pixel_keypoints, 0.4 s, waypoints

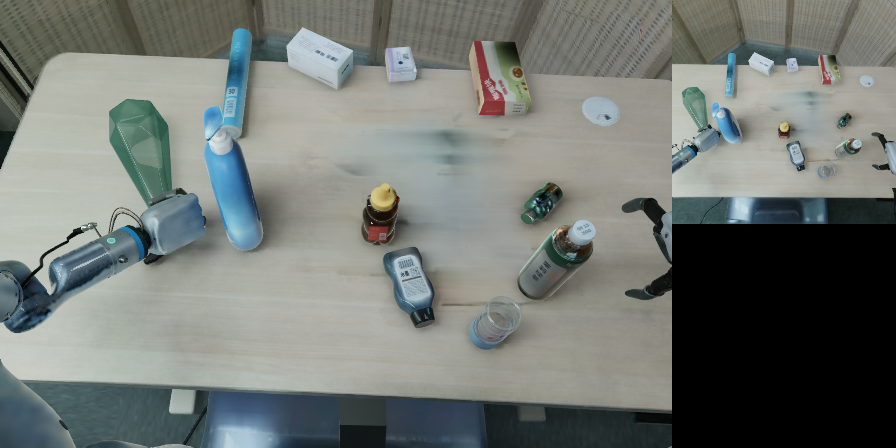R 403 37 717, -60 8 80, 1 -99 10, 102, tips -50 64 131, -57 155 130, -60 81 85, -71 68 75, -75 71 47. L -297 -3 925, -43 -4 90, 85 -34 39, 57, tips -10 84 127, 3 134 140, 8 93 80, 28 73 79, 50 83 86. Camera 848, 0 -46 -89

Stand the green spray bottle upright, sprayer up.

Rt500500500 L344503505356486506309511503t500500500i500500500
